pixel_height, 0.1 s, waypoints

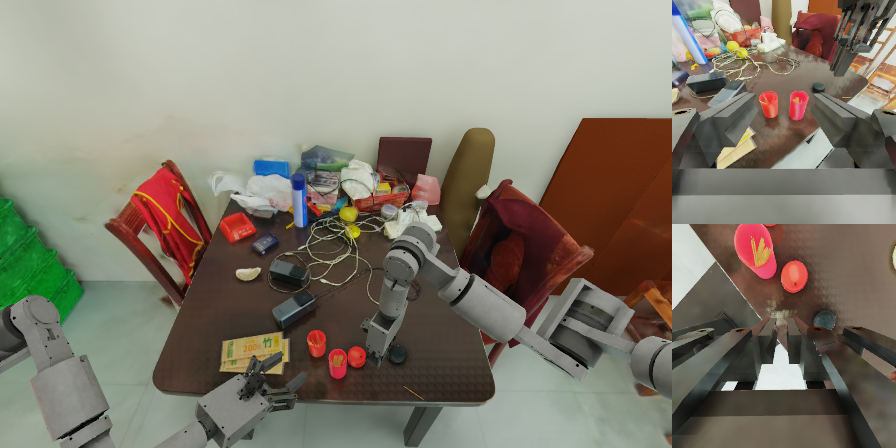R 99 765 347, -2 100 0, 58 1 82, 11. L -107 728 309, 57 45 69, 77 0 -64, 60. Base. Camera 900, 0 68 73, 100 0 0

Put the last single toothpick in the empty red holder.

R393372070501501499501 L291368171500500500501 B500500500
